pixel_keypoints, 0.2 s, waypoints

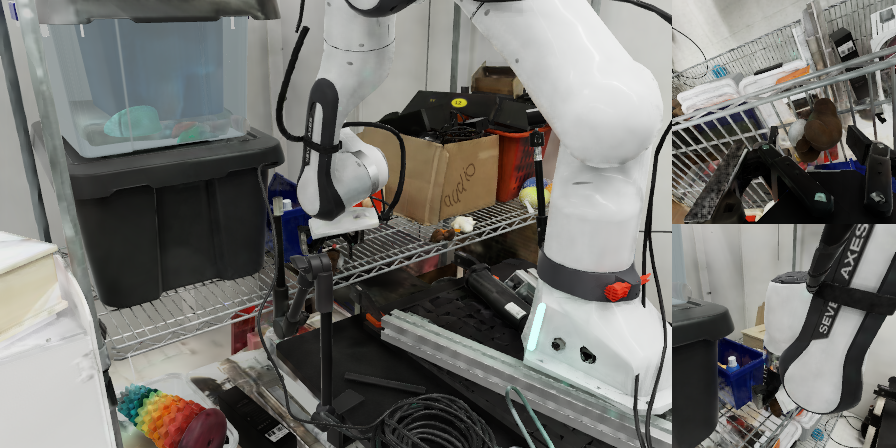R -6 76 1291, 4 78 62, -97 19 -17, 73. Camera 569, -1 -93 -37

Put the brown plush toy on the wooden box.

R494490504515547503478558504
